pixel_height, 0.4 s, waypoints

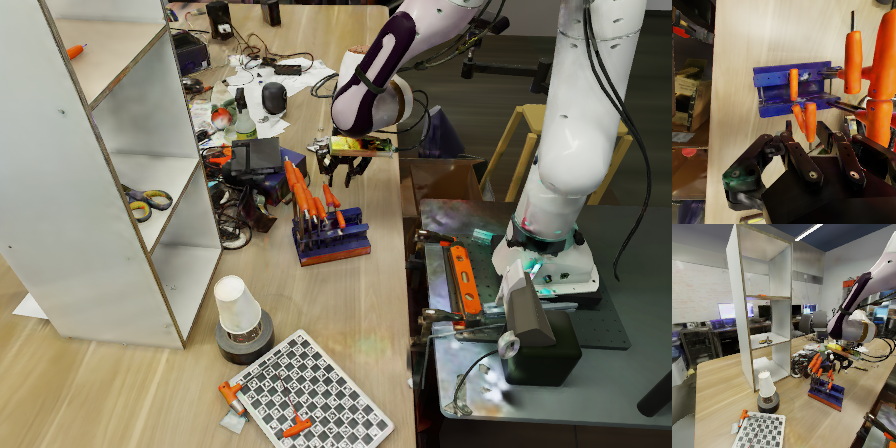R 7 749 924, -14 99 -4, -98 -15 -15, 36. Camera 943, 0 70 72, 100 0 0

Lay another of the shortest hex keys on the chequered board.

R331179197502496503501
